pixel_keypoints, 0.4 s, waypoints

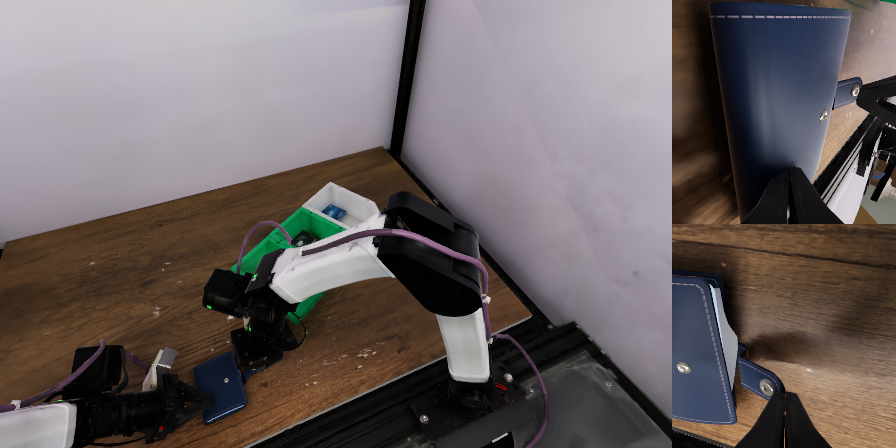R -141 264 678, -21 78 60, 86 -15 49, 0. L -228 313 642, 74 17 65, 53 -75 -39, 0. Camera 707, 0 -70 -72

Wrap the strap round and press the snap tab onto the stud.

R428644489411709479421705482 L297780500
